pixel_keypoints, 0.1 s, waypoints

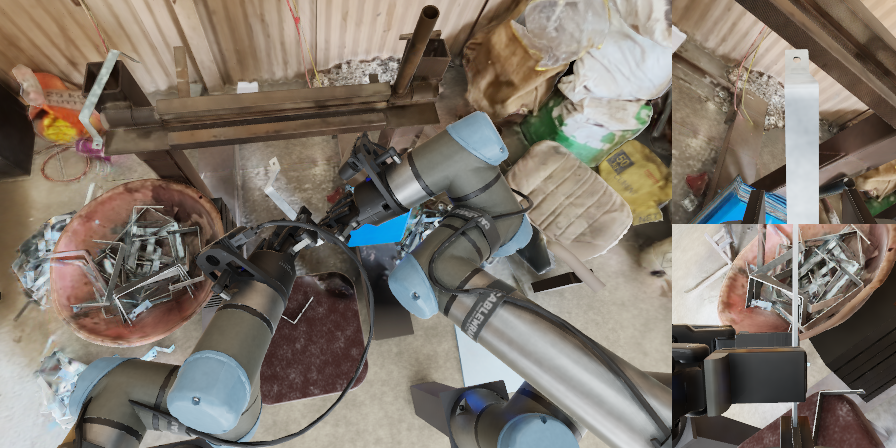R -39 16 591, -76 40 51, 19 -61 77, 2. L -71 -7 572, 19 -61 77, 77 -40 -51, 46. Camera 1286, 6 -34 -94

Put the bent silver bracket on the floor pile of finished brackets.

R533470499477518504480509497 L428585439469491447440514450
